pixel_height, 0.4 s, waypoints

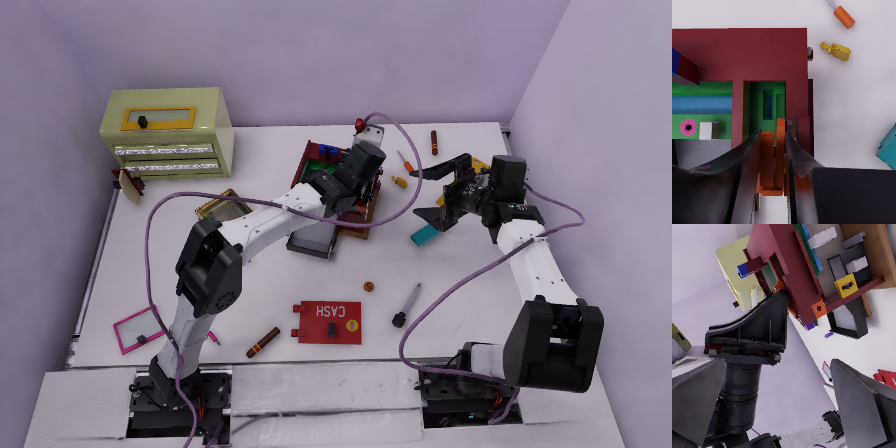R 187 735 517, -60 49 64, 19 86 -48, 87. L 65 789 587, 22 57 80, 96 1 -27, 19. Camera 958, 1 86 51, 100 -1 0

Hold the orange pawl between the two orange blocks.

R419192223500500499500 L359181166504500499481
